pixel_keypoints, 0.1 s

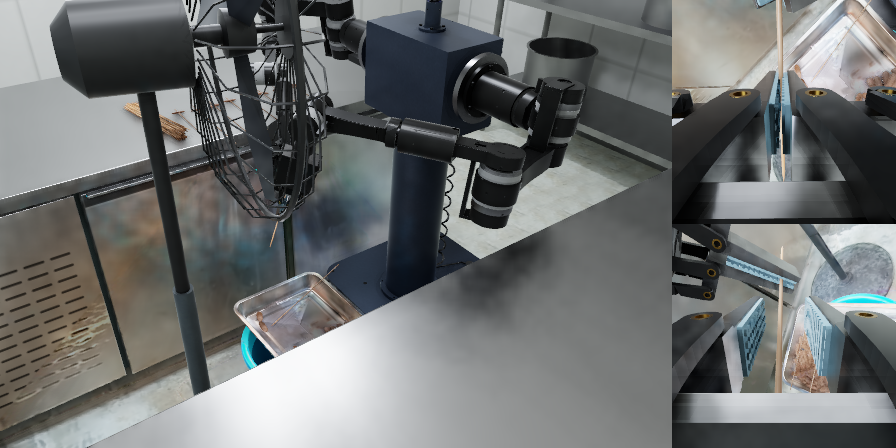R -124 -76 1494, 5 95 -31, -66 26 70, 28. L -136 -27 1457, -29 61 74, 94 30 13, 1. Camera 1522, 0 -83 -56

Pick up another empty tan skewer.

R450390500456452502446458498 L455435501447486500442483501
